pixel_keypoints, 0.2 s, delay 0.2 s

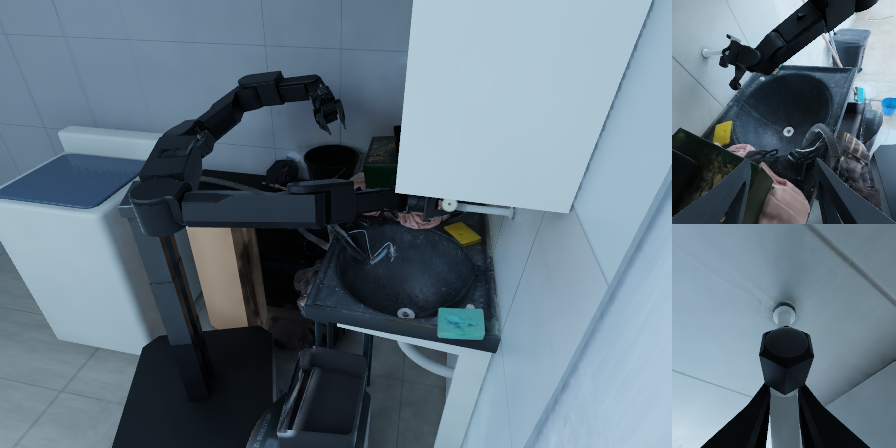R 337 -46 1099, 92 13 -36, 12 -99 -5, 20. L 2 -319 1354, 35 82 -45, -92 39 -2, 49. Camera 826, 0 -83 -56

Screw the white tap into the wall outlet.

R579468499622481499624470499 L489322500490365500511351500
